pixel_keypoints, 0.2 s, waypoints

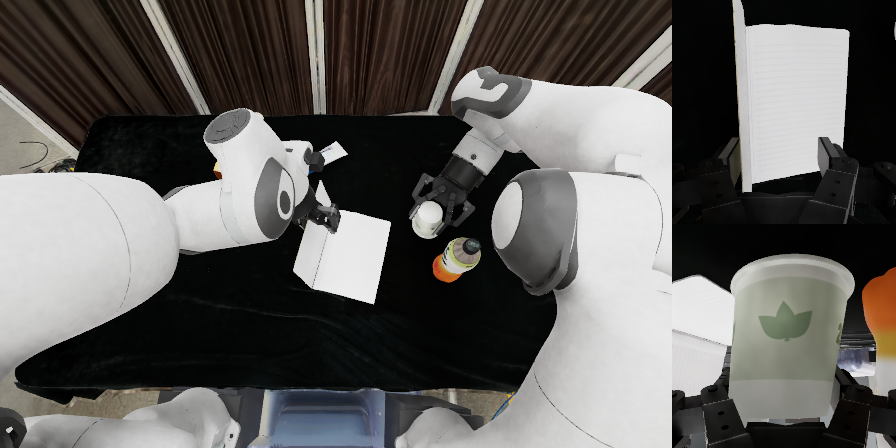R 203 -5 815, -55 80 22, 77 59 -23, 54. L -36 4 749, 33 41 85, 91 9 -39, 53. Camera 850, 0 -36 -93

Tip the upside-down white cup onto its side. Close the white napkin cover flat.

R622432500 L481469498504509518482504496
